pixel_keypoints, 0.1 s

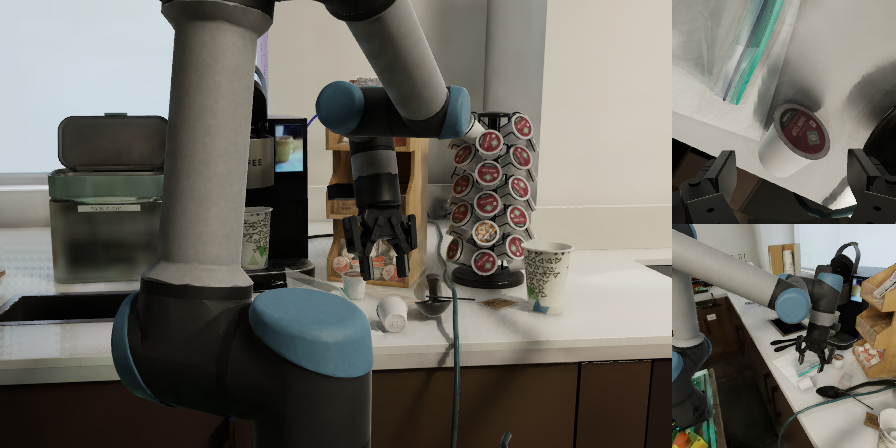R 81 77 1156, 10 99 -10, 82 -2 58, 64. Camera 383, 0 -98 -19

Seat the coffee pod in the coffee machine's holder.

R543463522522568525574566496
